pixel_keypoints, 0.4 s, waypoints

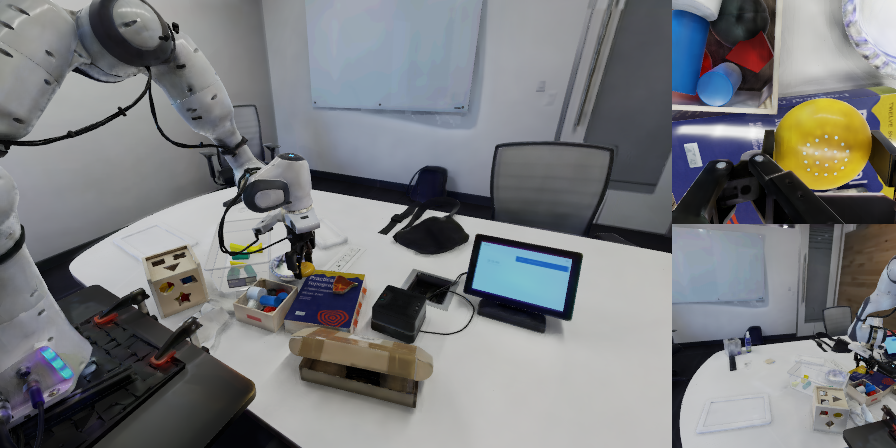R -97 135 966, 4 88 48, 36 -46 81, 68. Camera 660, -4 -89 -45

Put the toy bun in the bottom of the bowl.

R457498593458554602463543567
